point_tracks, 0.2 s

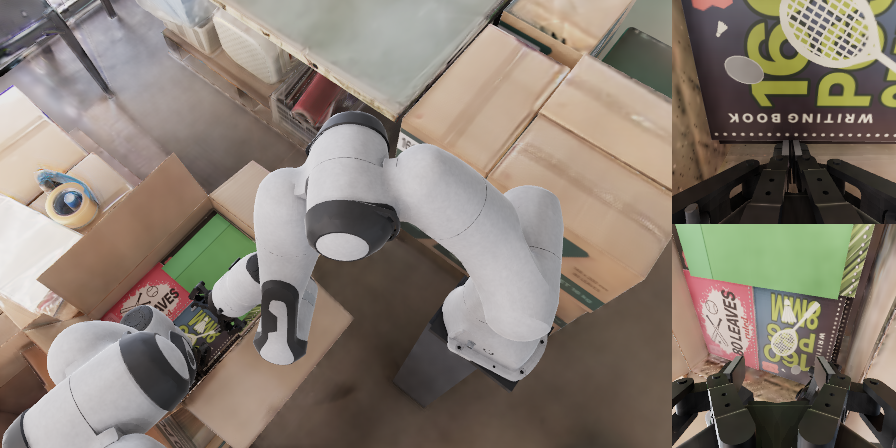R -290 210 1220, -51 40 76, 71 70 11, 62. L -325 361 1288, 16 55 82, 64 -69 34, 1. Camera 1557, 0 -42 -91
0: (226.4, 301.6, 1.129)
1: (194.4, 304.7, 1.216)
2: (221.0, 329.2, 1.225)
10: (179.6, 358.0, 1.189)
11: (202.9, 371.8, 1.291)
12: (196.5, 378.8, 1.284)

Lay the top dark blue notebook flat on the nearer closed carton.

0: (226.4, 301.6, 1.129)
1: (194.3, 304.7, 1.216)
2: (221.0, 329.3, 1.225)
10: (176.6, 354.7, 1.193)
11: (199.9, 368.6, 1.295)
12: (193.9, 375.1, 1.289)
